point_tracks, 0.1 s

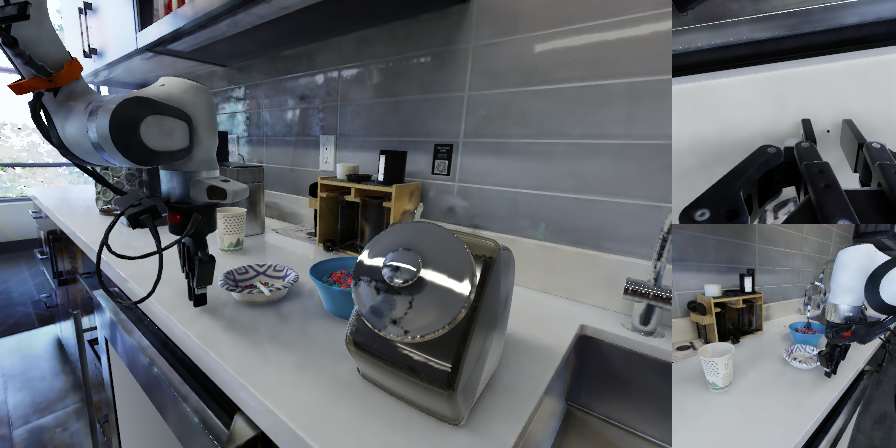R -238 124 590, -3 98 21, -61 -19 77, 26. Camera 280, 3 -98 -22
0: (193.2, 228.2, 0.564)
1: (201.5, 301.0, 0.572)
2: (193.6, 291.6, 0.607)

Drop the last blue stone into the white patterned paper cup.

0: (195.0, 228.6, 0.569)
1: (202.6, 300.9, 0.577)
2: (195.0, 291.2, 0.613)
